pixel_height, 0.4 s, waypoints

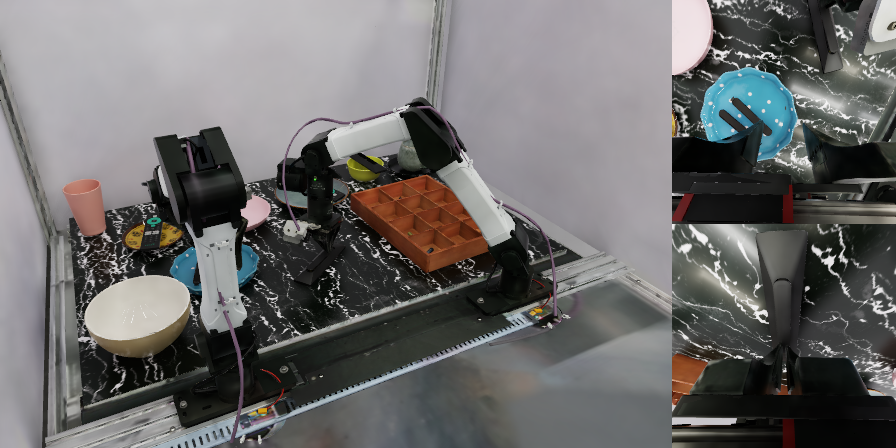R -24 671 1035, -3 99 -15, -89 4 45, 3. L -229 622 922, 49 71 51, 74 -2 -67, 61. Camera 705, 0 51 86, 100 0 0

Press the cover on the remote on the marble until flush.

R319243060502500507501 L229256082500500500501
